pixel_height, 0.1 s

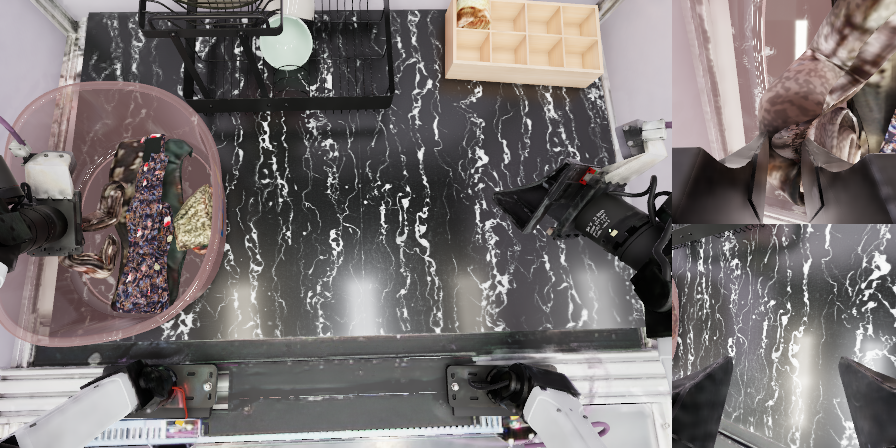R 279 511 143, -41 56 72, 86 49 11, 87. L -445 640 99, -25 92 30, 97 25 5, 22. Camera 718, 2 98 19, 100 -2 0

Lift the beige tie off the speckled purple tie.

R522196207 L071238080500500500478
